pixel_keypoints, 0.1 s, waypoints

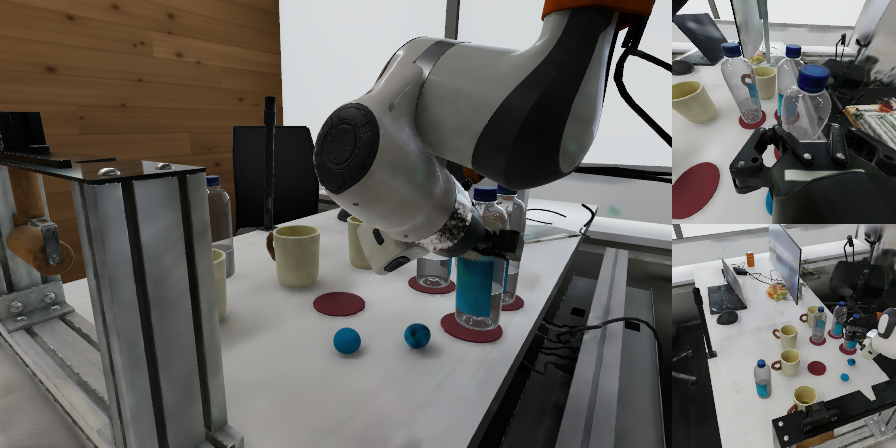R 211 37 559, 60 27 75, 75 14 -65, 66. Camera 303, 0 -97 -25

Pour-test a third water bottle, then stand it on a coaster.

R614512504622537494665550521
